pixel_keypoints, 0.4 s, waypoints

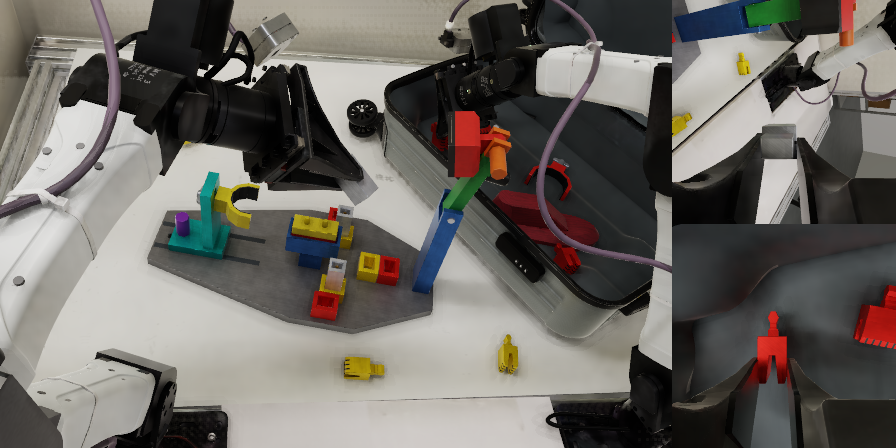R 185 -161 1010, -34 3 94, 92 -23 33, 20. L 6 -52 597, 80 9 60, 59 -36 -73, 22. Camera 710, 13 -64 -76

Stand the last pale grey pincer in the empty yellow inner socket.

R648340504601363506611360500 L399392500512416514500429487
